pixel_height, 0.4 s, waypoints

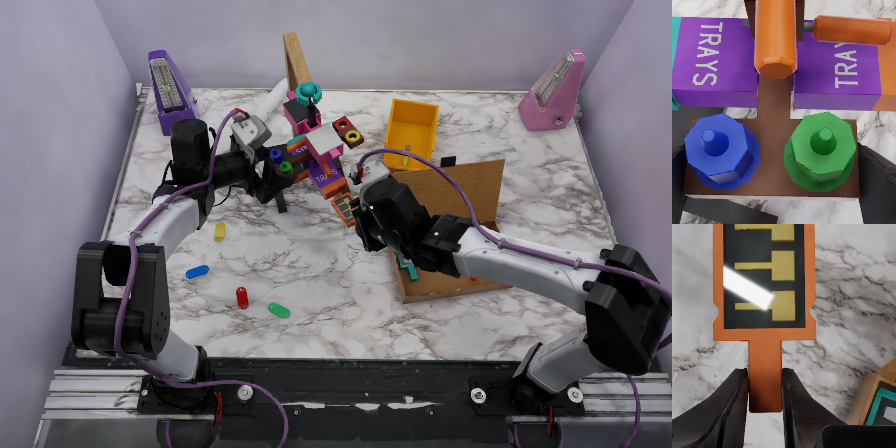R 63 806 461, -41 61 67, 85 0 52, 14. L -99 764 569, 81 26 53, 55 -1 -83, 71. Camera 936, 1 87 50, 100 -1 0

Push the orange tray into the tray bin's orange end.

R362224129502500498487 L280166173500500500487
